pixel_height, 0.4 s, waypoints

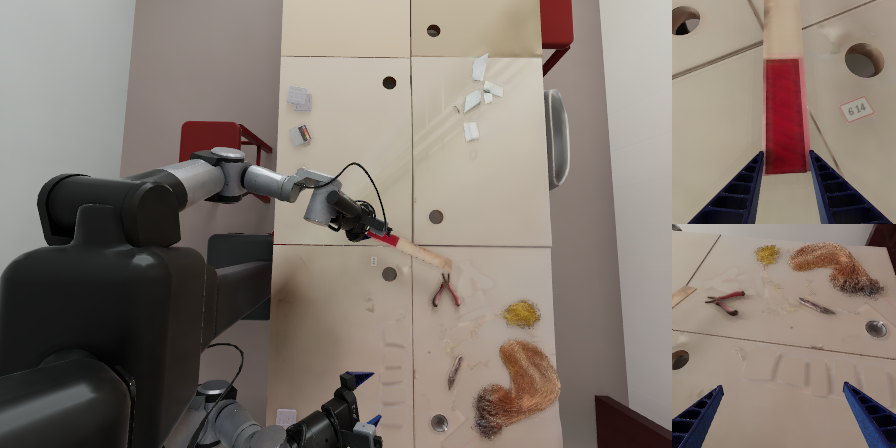R 96 677 -382, 80 59 13, 16 -1 -99, 103. L 118 854 47, 57 78 -26, -41 0 -91, 41. Camera 914, 0 100 8, 100 0 0

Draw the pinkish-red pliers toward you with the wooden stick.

L394236060500499500479
